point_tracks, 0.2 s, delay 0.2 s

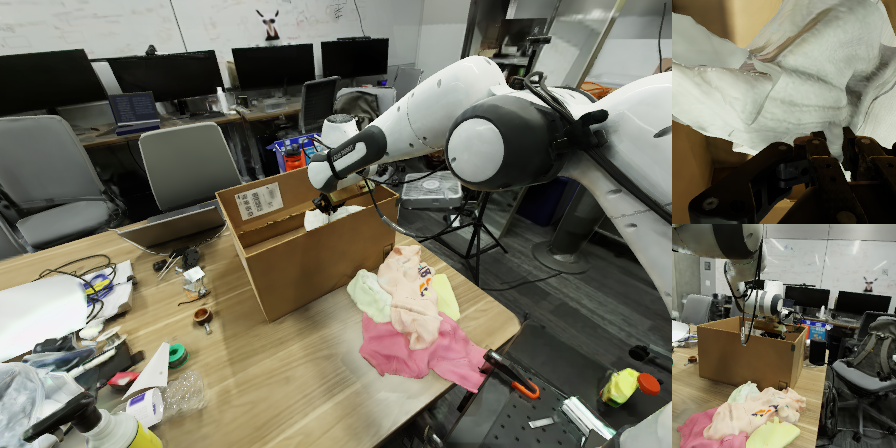R -20 -32 925, -8 67 74, -86 32 -39, 10. Camera 677, -6 -80 -59
0: (332.6, 187.4, 0.836)
1: (334.0, 213.2, 0.931)
2: (326.3, 215.9, 0.919)

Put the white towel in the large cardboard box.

0: (333.6, 189.0, 0.842)
1: (334.4, 215.0, 0.934)
2: (329.3, 217.0, 0.926)
